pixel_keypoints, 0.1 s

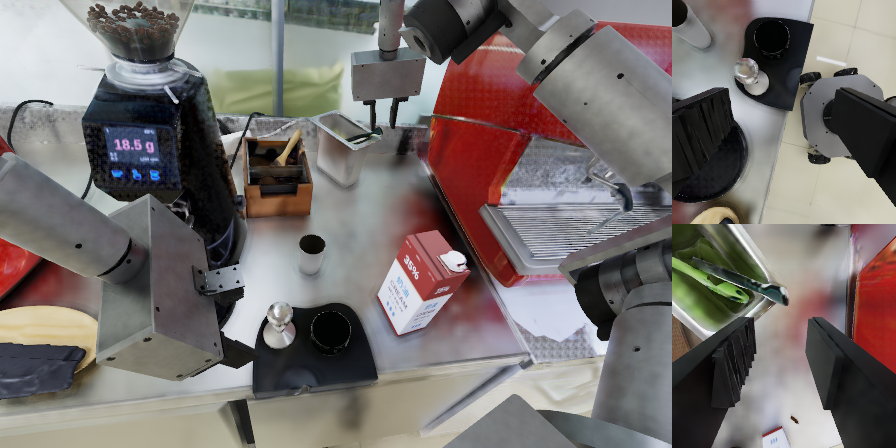R 111 -243 760, 6 53 85, 100 -9 -1, 37. L -120 119 380, 27 54 79, 38 70 -61, 72. Base. Head -30 48. Camera 574, 14 -69 -71

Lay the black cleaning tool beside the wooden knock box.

R552278503537349501557345504 L330590500407707496393600503 B500500500 E501500
